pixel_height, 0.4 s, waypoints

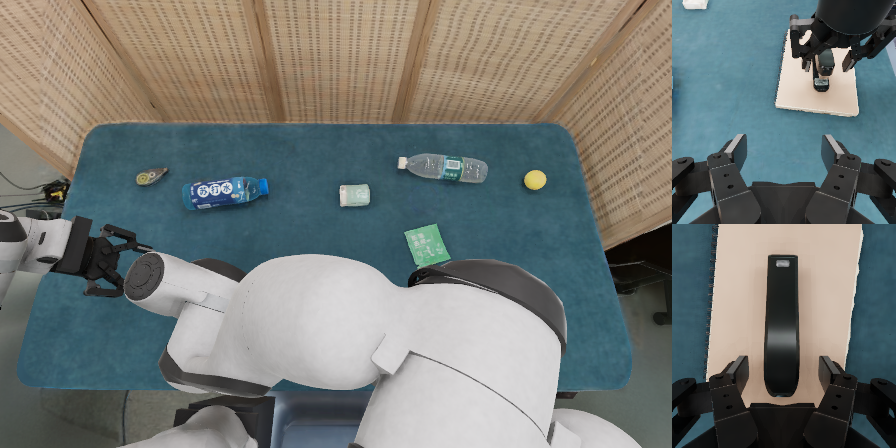R -219 819 118, 15 99 -1, 0 -1 -100, 60. L -393 728 192, 64 77 -1, 0 -1 -100, 64. Camera 879, 0 93 37, 100 0 0

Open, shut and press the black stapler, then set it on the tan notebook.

R237311067500500499503 L144268151500500500501
